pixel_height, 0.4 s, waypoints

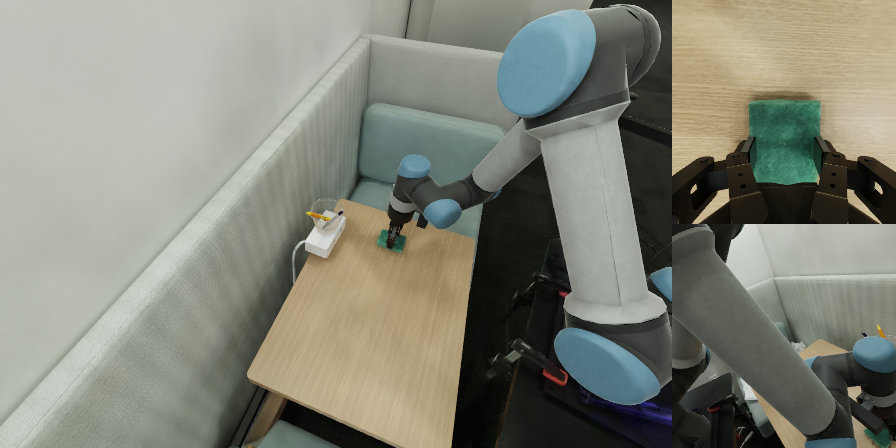R 222 792 638, -1 100 0, -36 0 -93, 47. Camera 817, 4 75 65, 100 -6 0

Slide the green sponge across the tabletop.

R395233021499500499460
